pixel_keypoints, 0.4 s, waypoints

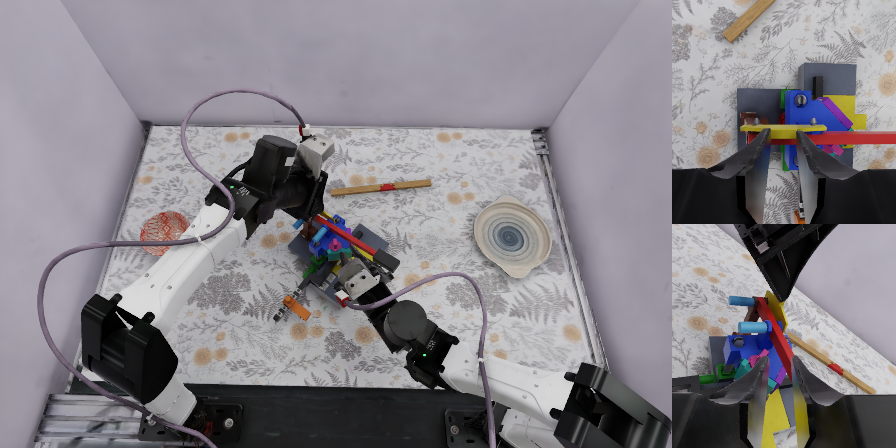R 22 55 750, -54 -76 37, 77 -62 -15, 18. L -40 -43 817, 52 -14 84, 78 47 -41, 21. Camera 909, 0 -46 -89

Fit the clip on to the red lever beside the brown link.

R549623500505552500519535501 L444482505485476509478469499
